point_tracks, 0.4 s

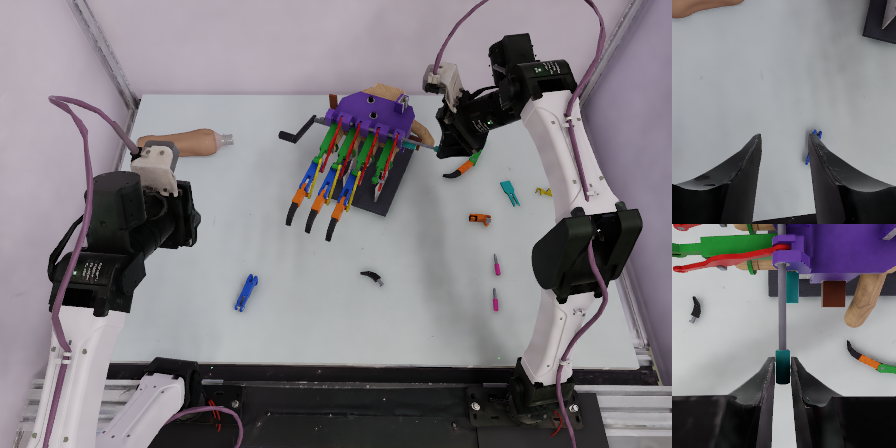R 196 -140 911, -64 17 75, 38 -78 50, 11. L -248 -15 805, 13 -45 89, 99 9 -10, 36. Camera 958, -1 -51 -86
0: (500.8, 127.5, 0.821)
1: (440.4, 154.0, 0.903)
2: (445.0, 142.1, 0.918)
10: (148.9, 251.3, 0.698)
11: (199.7, 216.4, 0.802)
12: (166.5, 213.3, 0.807)

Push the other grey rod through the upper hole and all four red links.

0: (487.9, 123.7, 0.824)
1: (429.1, 149.0, 0.908)
2: (433.5, 138.0, 0.922)
10: (148.8, 251.4, 0.698)
11: (199.6, 216.5, 0.802)
12: (166.5, 213.4, 0.807)
